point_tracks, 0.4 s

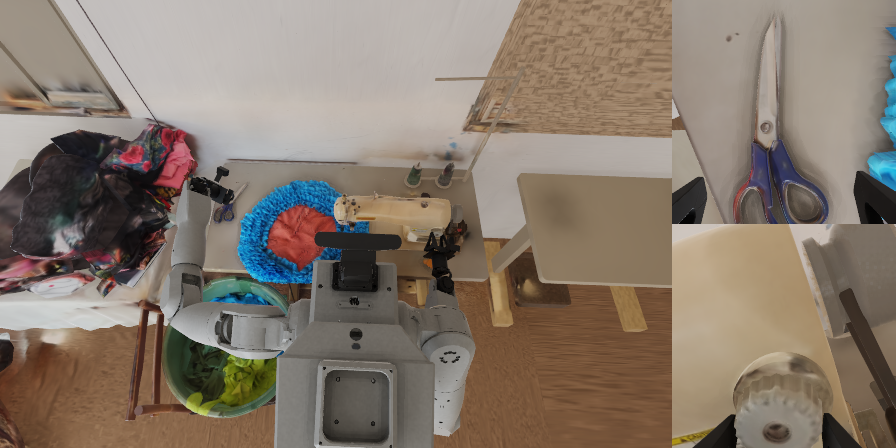R 401 47 1499, 3 -89 46, 93 20 31, 44. L -470 -126 1593, 20 3 98, 89 42 -19, 76. Camera 1474, 1 -47 -88
0: (439.8, 264.1, 1.443)
1: (430.1, 234.4, 1.489)
2: (443.7, 237.4, 1.509)
10: (209.5, 190.8, 1.476)
11: (234.0, 198.7, 1.584)
12: (215.1, 189.5, 1.603)

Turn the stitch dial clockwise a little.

0: (439.8, 264.1, 1.443)
1: (428.3, 233.9, 1.486)
2: (445.5, 237.8, 1.512)
10: (209.5, 190.8, 1.475)
11: (234.1, 198.8, 1.584)
12: (215.0, 189.5, 1.602)
